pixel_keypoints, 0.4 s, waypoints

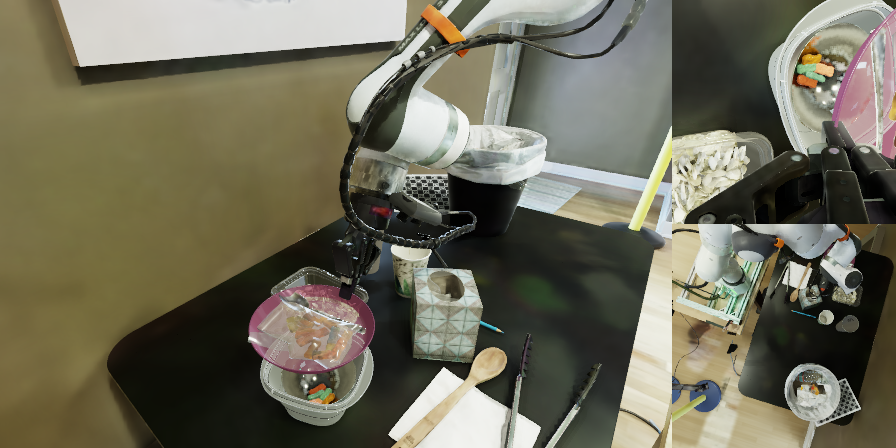R 19 113 618, -25 97 5, -53 -9 -85, 2. Camera 553, -3 -89 -46

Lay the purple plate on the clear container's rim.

R530529530515627526510629534
